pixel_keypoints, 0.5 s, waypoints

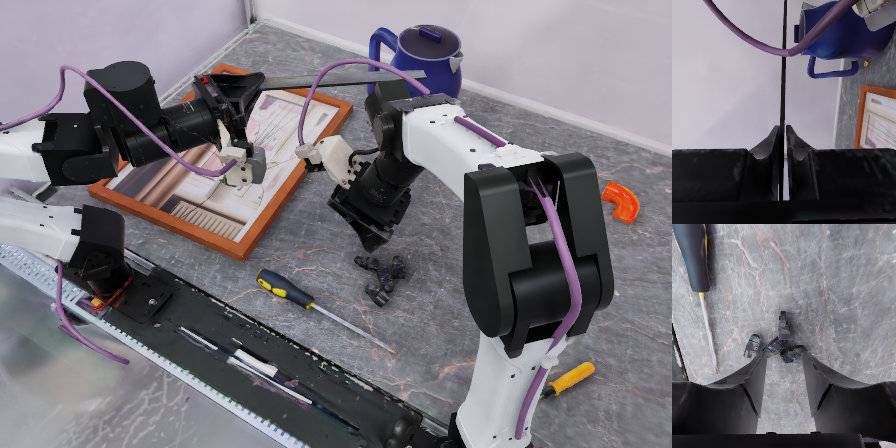R 54 15 789, -36 46 81, 42 -69 59, 39. L -106 -192 709, 86 -38 35, -3 64 77, 6. Camera 716, 0 -62 -78

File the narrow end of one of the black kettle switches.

R565470530528549529540511524 L332310459415268463413249468
